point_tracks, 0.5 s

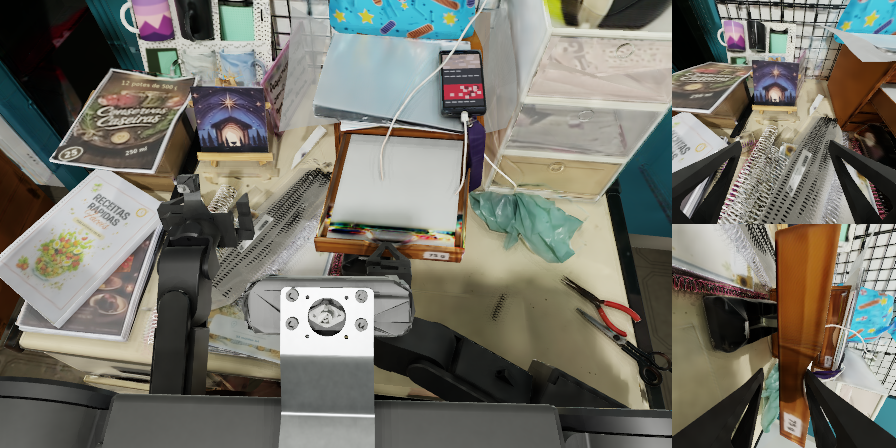R 82 57 774, 5 -60 80, 0 -80 -60, 45. L -207 -41 806, 4 -60 80, 100 -2 -7, 99. Camera 841, -4 -52 -85
0: (388.2, 312.5, 0.678)
1: (384.4, 273.0, 0.793)
2: (386.8, 243.1, 0.754)
10: (197.2, 244.4, 0.711)
11: (250.6, 199.4, 0.802)
12: (183.1, 200.8, 0.810)

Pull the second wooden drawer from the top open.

0: (396.2, 321.9, 0.640)
1: (390.4, 280.5, 0.757)
2: (393.9, 249.2, 0.720)
